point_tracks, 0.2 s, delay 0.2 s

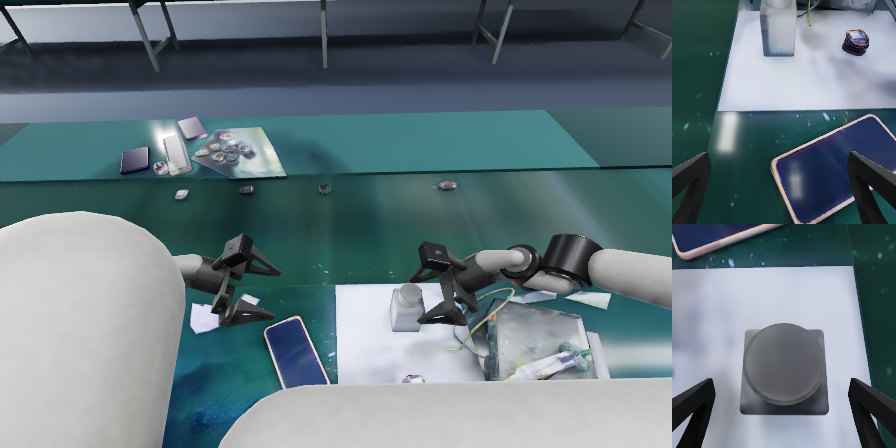R 157 140 622, -70 50 51, 0 -71 70, 84. L -118 126 604, 87 34 35, 0 71 -70, 89. Base. Camera 630, -2 -70 -71
0: (478.5, 271.3, 0.561)
1: (425.0, 324.6, 0.585)
2: (415.1, 276.1, 0.658)
10: (204.6, 274.1, 0.562)
11: (267.0, 320.4, 0.566)
12: (275.0, 268.9, 0.642)
base: (0.000, 0.000, 0.000)

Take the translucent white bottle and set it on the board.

0: (509.6, 253.0, 0.529)
1: (451.8, 310.4, 0.553)
2: (438.1, 260.4, 0.627)
10: (204.7, 273.9, 0.562)
11: (267.0, 320.7, 0.565)
12: (275.1, 268.6, 0.643)
